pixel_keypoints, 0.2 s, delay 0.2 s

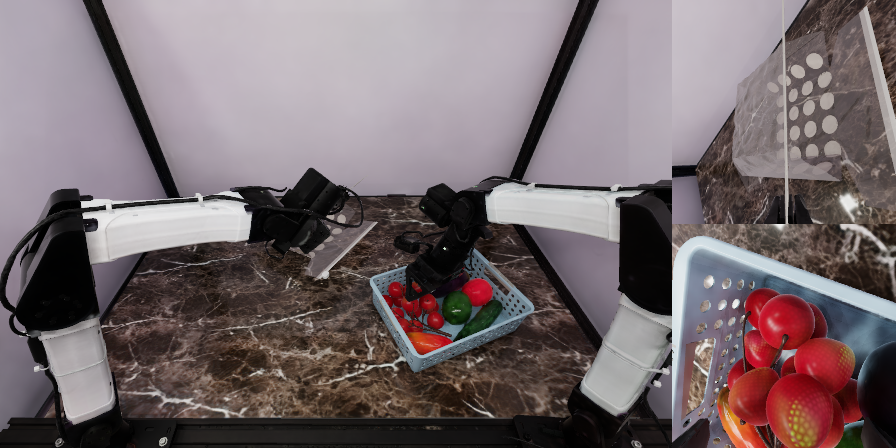R 186 143 700, -34 77 54, 72 -16 67, 87. L -63 -6 710, 3 -8 100, 62 78 4, 1. Camera 658, -1 -77 -64

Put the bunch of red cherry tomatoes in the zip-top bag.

R607547515566620505592594516 L464503500474500500470493500
